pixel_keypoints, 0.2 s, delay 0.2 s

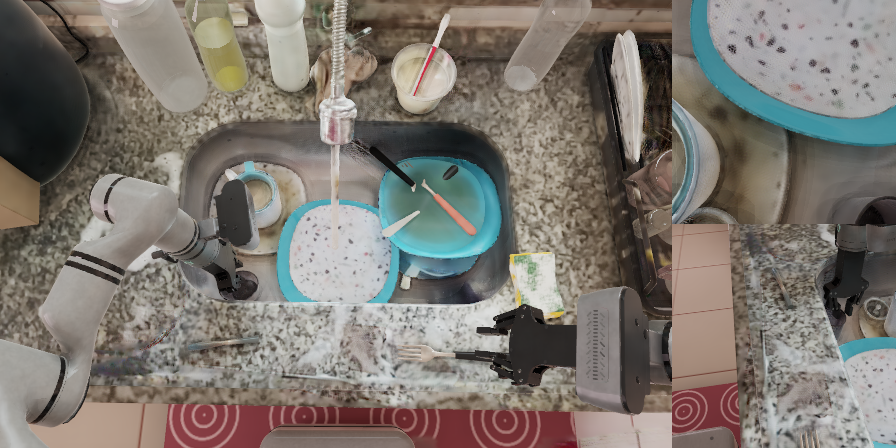R 186 144 600, -58 15 80, 16 -94 29, 23. L -172 83 857, 19 33 92, 20 91 -37, 24. Camera 909, 0 -29 -96

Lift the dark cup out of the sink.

R749685500651707499654648501 L374546515404582518403566508
